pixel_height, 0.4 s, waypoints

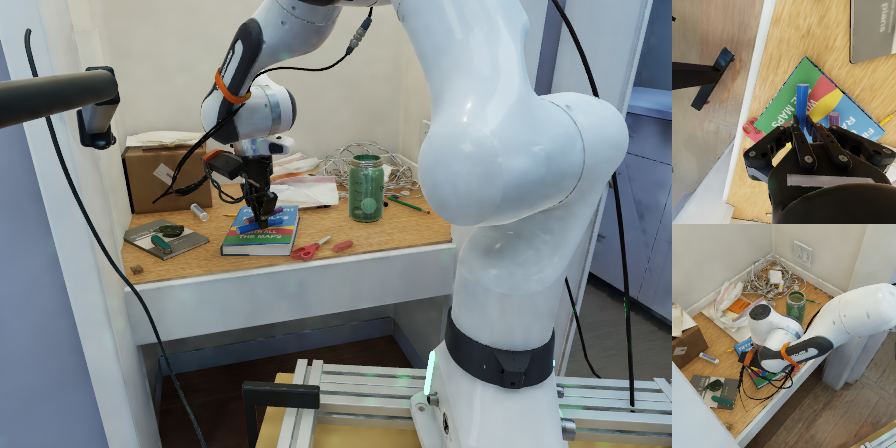R -176 422 1004, 3 100 0, -61 1 79, 17. Camera 482, 0 39 92, 100 0 0

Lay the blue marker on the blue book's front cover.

R260223052503503498483
